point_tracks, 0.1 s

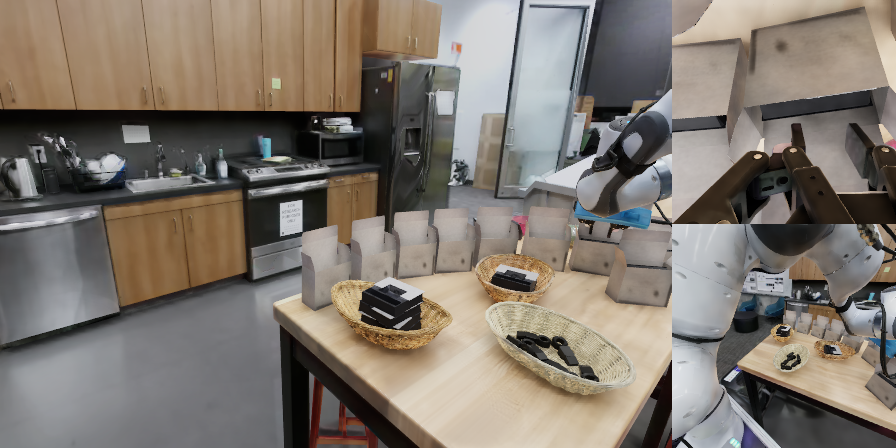R 694 18 970, 32 65 69, -80 -20 56, 36. Camera 423, 1 -95 -31
0: (609.0, 199.2, 0.887)
1: (613.5, 233.3, 0.954)
2: (587.6, 228.7, 0.986)

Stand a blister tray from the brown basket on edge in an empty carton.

0: (613.6, 182.6, 0.850)
1: (625.4, 224.1, 0.904)
2: (580.3, 213.3, 0.961)
